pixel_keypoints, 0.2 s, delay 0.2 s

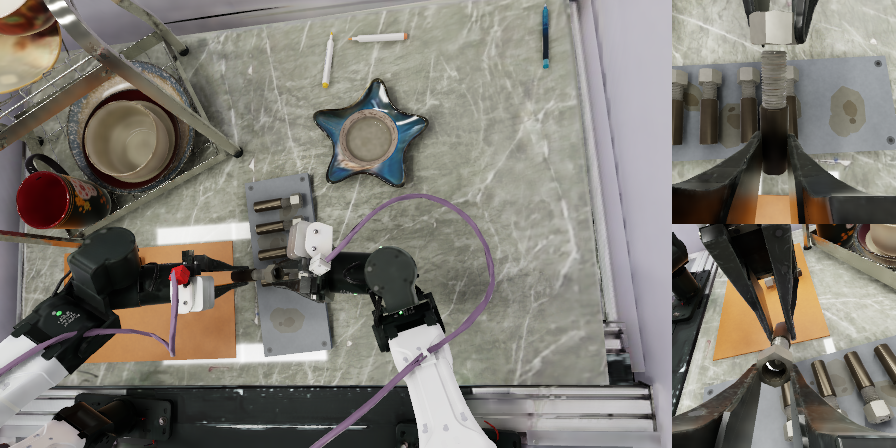R -85 74 569, -99 -3 16, 8 -95 30, 25. L -153 84 618, 93 -4 35, 8 99 -10, 20. Camera 707, -14 -10 -98

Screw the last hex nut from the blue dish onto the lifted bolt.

R520581509441584518442565504 L324588501405586503405568500
